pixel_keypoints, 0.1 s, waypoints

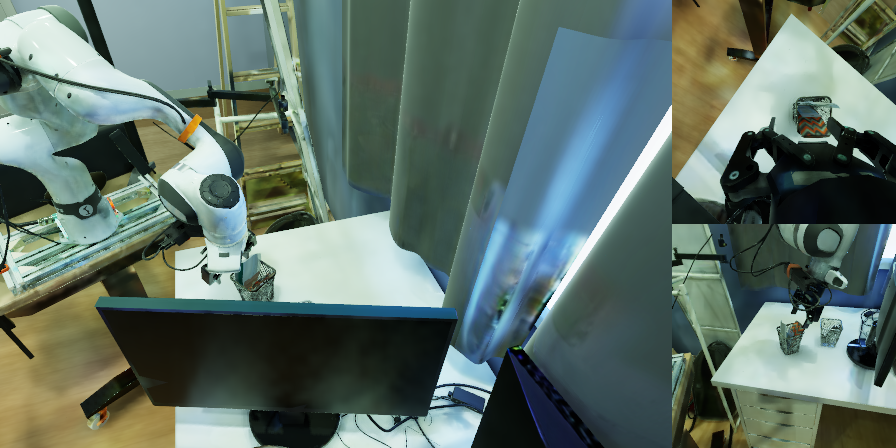R -257 111 1010, -16 50 85, 62 -62 48, 87. Camera 938, 0 -75 -66

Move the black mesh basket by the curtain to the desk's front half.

done
